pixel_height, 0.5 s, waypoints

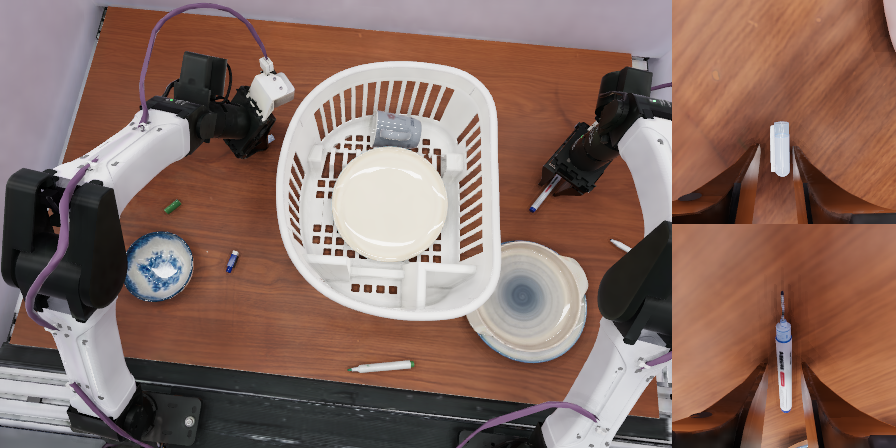R 405 764 286, 10 99 10, 75 -1 -66, 28. L -142 760 378, 53 77 35, 56 0 -83, 27. Camera 778, 0 96 26, 100 0 0

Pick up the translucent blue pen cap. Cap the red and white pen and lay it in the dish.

R553183013500500499501 L260139017498500501501
